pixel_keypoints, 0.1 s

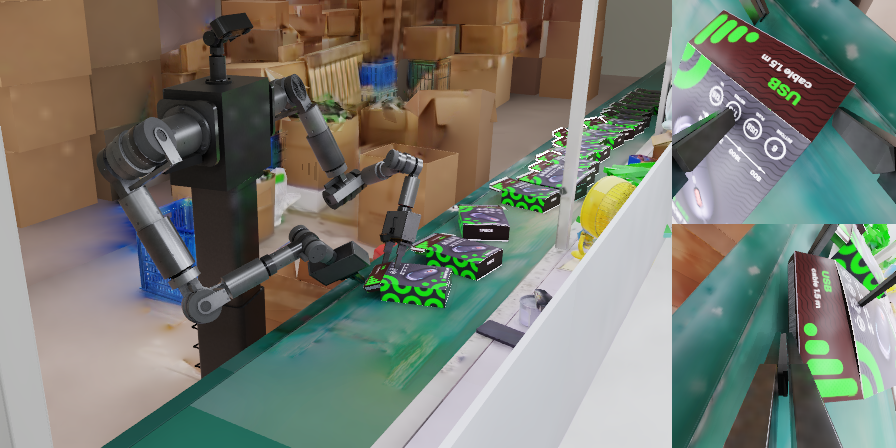R 71 160 2037, 55 43 71, 83 -41 -39, 0. L 163 118 2100, -25 96 -7, -34 -2 94, 80. Camera 888, 0 -94 -34

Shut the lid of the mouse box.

R504558499524586499529582499 L564501500548557500562561500
